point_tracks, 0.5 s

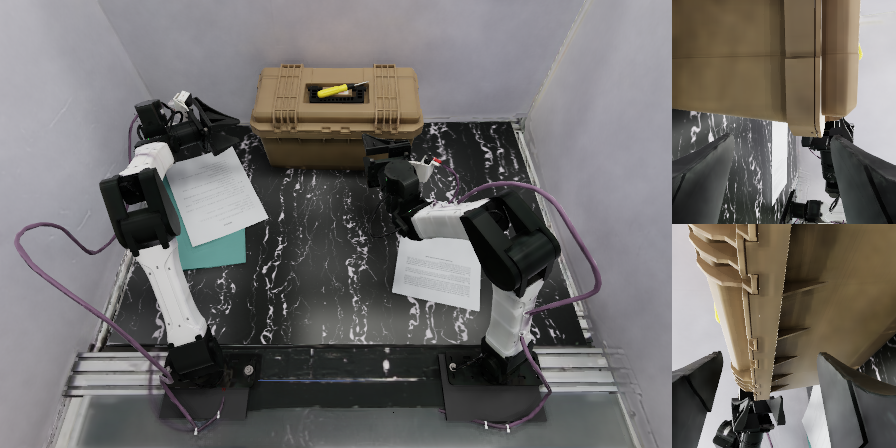R 83 -185 891, -10 -80 59, 11 59 80, 71. L -270 -247 938, 79 -43 44, 24 -44 -86, 70. Camera 846, -2 -51 -86
0: (377.5, 185.1, 0.820)
1: (368.7, 135.5, 0.855)
2: (369.8, 163.0, 0.927)
10: (189.0, 145.0, 0.886)
11: (233.1, 117.8, 0.899)
12: (233.4, 140.9, 0.977)

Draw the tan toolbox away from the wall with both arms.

0: (370.1, 185.5, 0.827)
1: (365.0, 134.9, 0.856)
2: (364.2, 161.7, 0.932)
10: (190.6, 138.7, 0.910)
11: (230.4, 107.8, 0.910)
12: (237.1, 134.0, 0.988)
